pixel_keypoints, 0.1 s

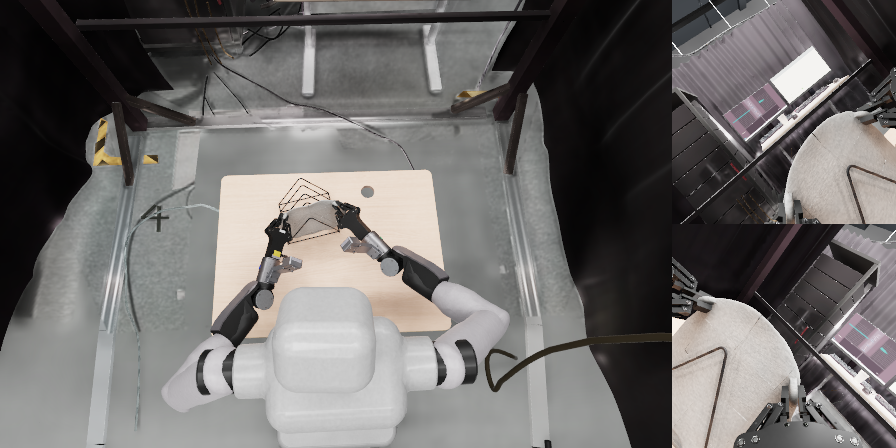R 4 -60 1287, -66 -72 21, 61 -68 -40, 9. L -165 -21 1272, 22 -93 29, 77 35 54, 9. Camera 1379, 1 -34 -94

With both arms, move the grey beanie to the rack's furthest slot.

R526512501499474498503467501 L438543500451491498445487502
